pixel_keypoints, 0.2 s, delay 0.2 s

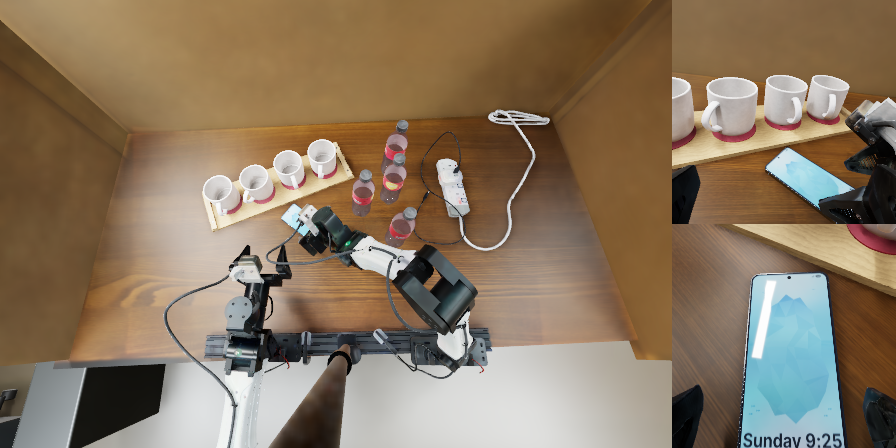R -77 13 888, -53 -18 83, 63 -74 24, 87. L -184 67 740, 6 -89 45, 98 -3 -19, 94. Camera 879, -4 -34 -94

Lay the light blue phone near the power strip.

R493515512463521510483486508 L421607500
